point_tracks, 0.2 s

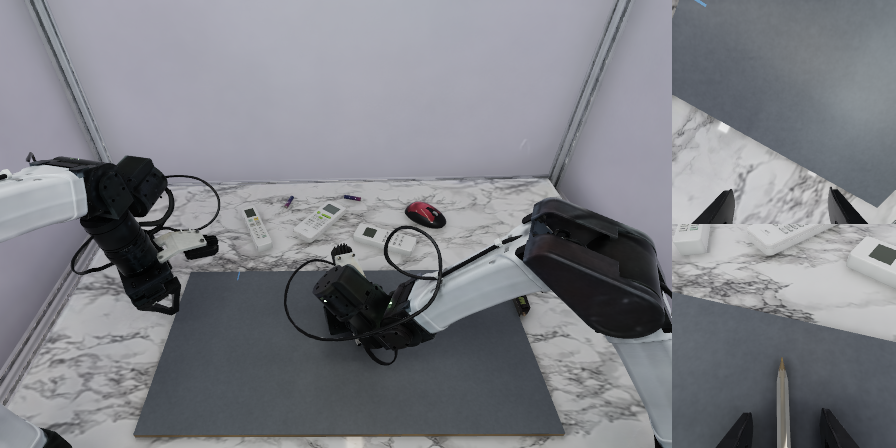R 14 138 795, -22 -7 97, 96 -18 21, 41. L -275 116 689, 15 69 71, 54 55 -64, 55. Camera 656, -1 -76 -65
0: (362.0, 315.6, 0.678)
1: (328.1, 301.3, 0.789)
2: (359.2, 294.2, 0.801)
10: (129.5, 248.0, 0.604)
11: (173.1, 311.5, 0.666)
12: (159.9, 281.2, 0.713)

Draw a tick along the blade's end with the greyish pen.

0: (360.6, 319.8, 0.683)
1: (327.3, 304.9, 0.793)
2: (358.1, 297.7, 0.806)
10: (129.6, 248.0, 0.604)
11: (173.4, 311.7, 0.665)
12: (159.8, 281.0, 0.714)
